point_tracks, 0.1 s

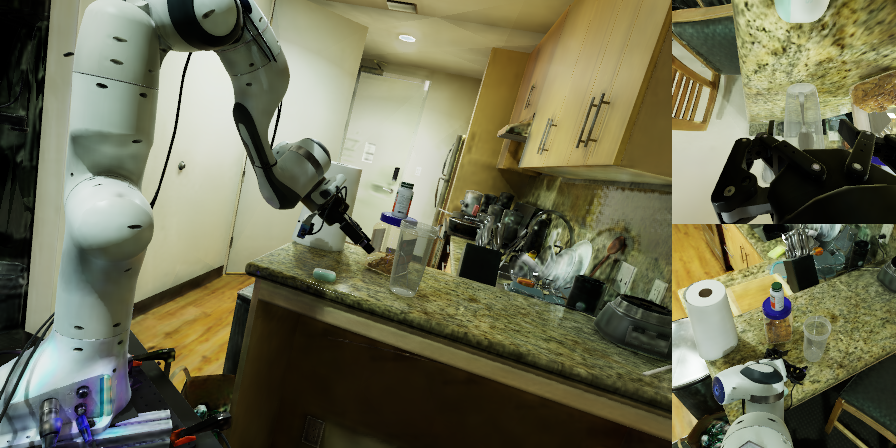R 90 62 1040, 71 69 14, 0 -19 98, 88. Camera 345, 22 -96 -19
0: (338.0, 215.6, 1.024)
1: (372.6, 253.2, 0.987)
2: (369.0, 242.8, 1.093)

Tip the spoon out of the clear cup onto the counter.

0: (341.6, 221.6, 1.038)
1: (378.4, 256.4, 1.001)
2: (374.0, 245.7, 1.107)
